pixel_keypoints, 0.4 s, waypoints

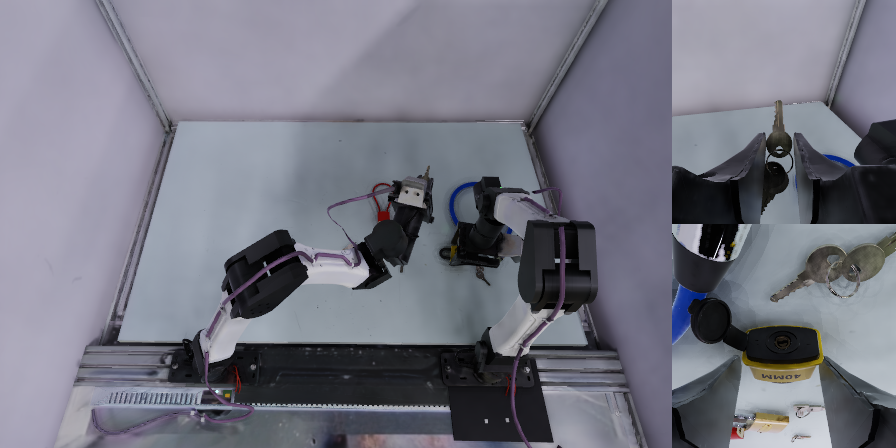R 311 74 1052, 0 52 85, -21 84 -51, 57. L 190 -93 879, 35 -91 22, 90 26 -36, 19. Camera 966, 0 -51 -86

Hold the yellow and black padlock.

R633508502621526500619561504 L571512500593437503583434496
